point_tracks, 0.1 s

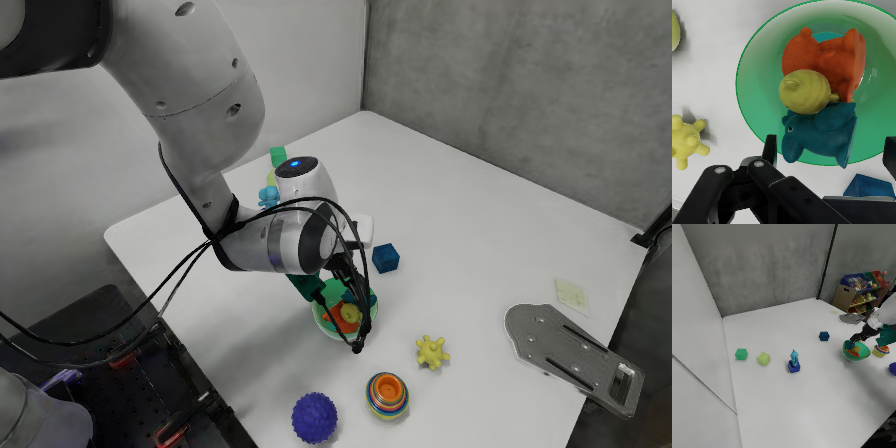R 29 139 759, 26 67 70, -56 -49 67, 78. Camera 750, 2 -72 -69
0: (334.8, 254.6, 0.675)
1: (362.7, 301.9, 0.726)
2: (336.5, 274.6, 0.792)

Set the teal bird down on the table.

0: (339.6, 264.7, 0.703)
1: (367.4, 308.5, 0.755)
2: (340.3, 282.7, 0.820)
